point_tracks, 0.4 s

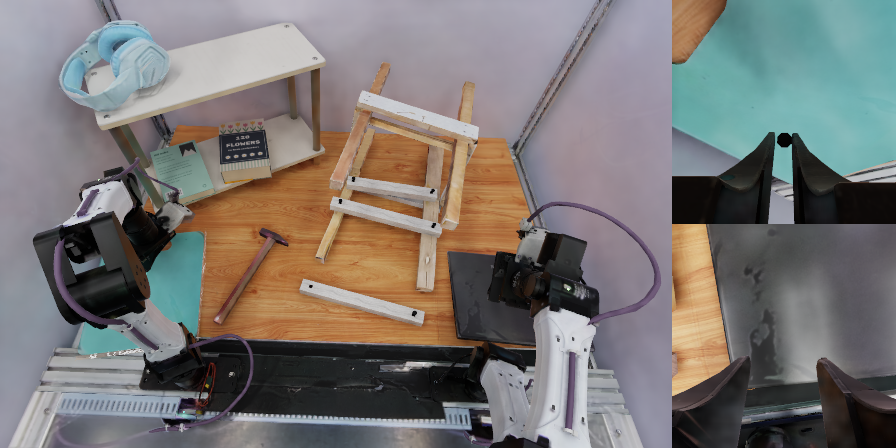R 359 147 784, 9 0 100, 98 18 -9, 52. L -444 94 865, -5 52 85, 79 54 -29, 9. Camera 846, 3 -57 -82
0: (529.0, 305.0, 0.664)
1: (487.4, 289.6, 0.787)
2: (522.1, 296.1, 0.781)
10: (124.5, 238.9, 0.763)
11: (151.0, 267.4, 0.861)
12: (143.1, 260.5, 0.869)

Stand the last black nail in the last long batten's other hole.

0: (529.0, 305.2, 0.664)
1: (487.4, 289.8, 0.787)
2: (522.0, 296.3, 0.781)
10: (166.4, 231.2, 0.749)
11: (206.4, 242.2, 0.858)
12: (202.0, 236.1, 0.865)
